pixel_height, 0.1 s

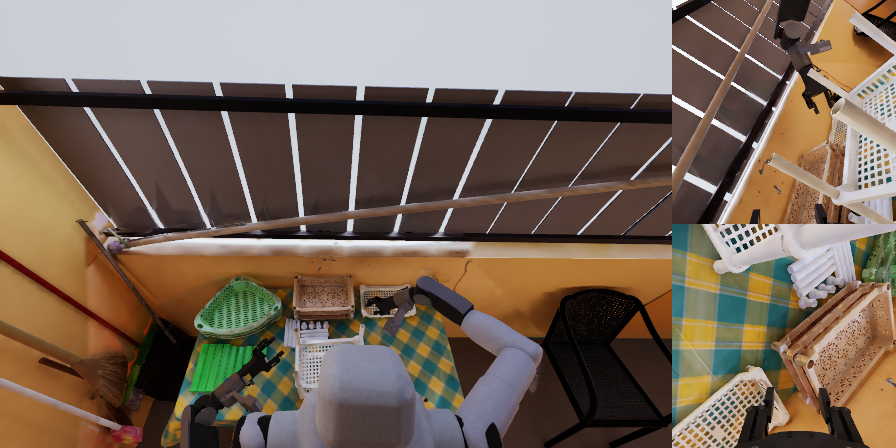R 172 1093 544, -59 79 16, -71 -60 37, 44. L -186 998 352, 68 6 73, 38 83 -42, 56. Camera 1280, 1 73 68, 100 -2 0

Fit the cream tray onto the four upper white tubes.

R382310149480529504494 L278333313519506513501
